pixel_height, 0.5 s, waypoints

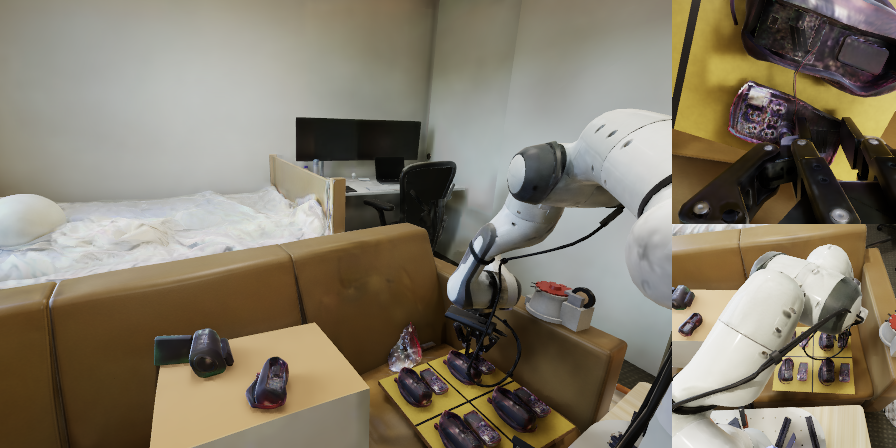R 430 677 876, 0 100 0, -71 0 71, 25. Camera 776, 0 28 96, 100 0 0

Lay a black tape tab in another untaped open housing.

R494297296498509501499
